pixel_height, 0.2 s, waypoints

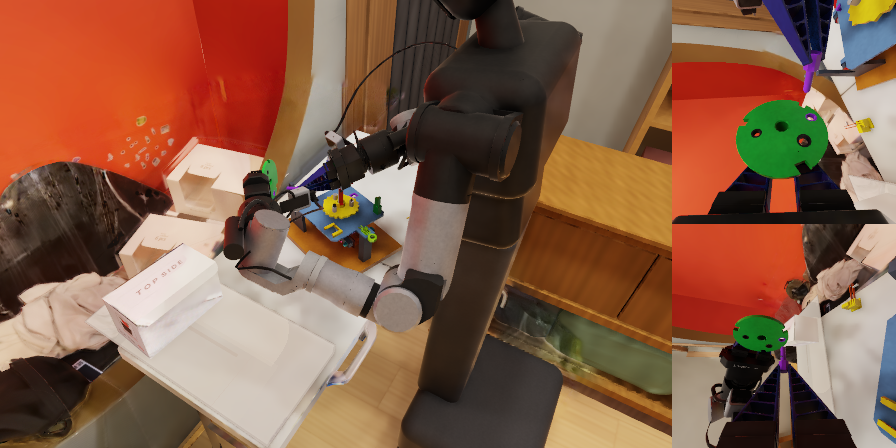R -77 691 866, -93 25 -27, 17 94 30, 13. L -183 667 857, -14 22 97, 6 98 -21, 24. Camera 942, 0 68 73, 100 0 0

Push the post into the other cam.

R294193247497497501487 L256182276500500501476
